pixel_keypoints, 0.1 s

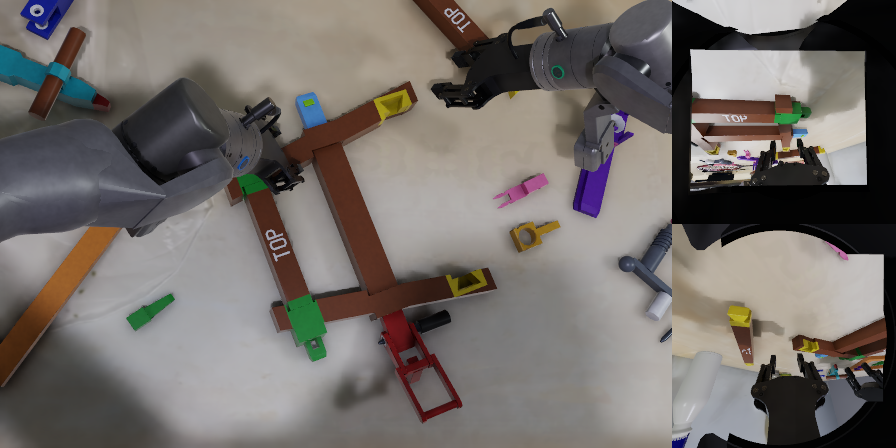R 132 -168 883, -57 -8 82, -53 79 -29, 41. L -57 -75 823, 25 -5 97, -52 -85 10, 40. Camera 848, 18 -23 -96

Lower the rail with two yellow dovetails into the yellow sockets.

R704229510641212512609268510 L404386500431357500461433500
